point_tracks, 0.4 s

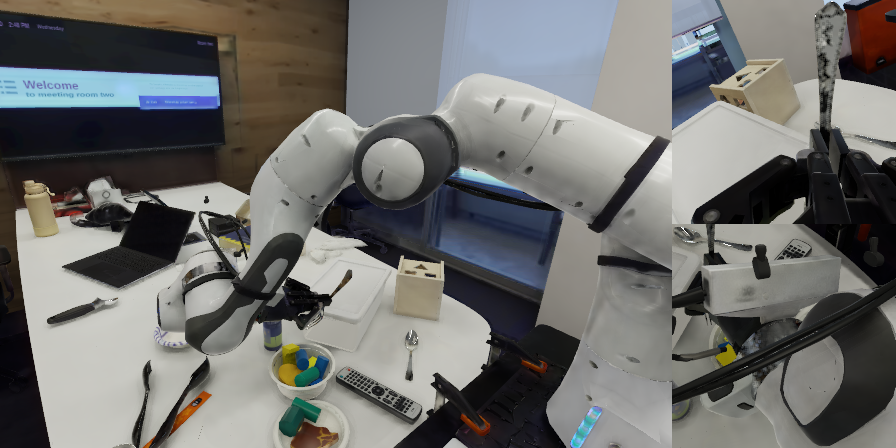R -25 175 826, 86 5 51, 37 63 -68, 8. Camera 648, 2 -94 -34
0: (275.9, 303.7, 0.765)
1: (323.0, 295.5, 0.836)
2: (327.3, 305.1, 0.817)

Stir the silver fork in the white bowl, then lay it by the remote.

0: (306.3, 290.3, 0.758)
1: (348.9, 305.6, 0.820)
2: (349.7, 313.0, 0.806)
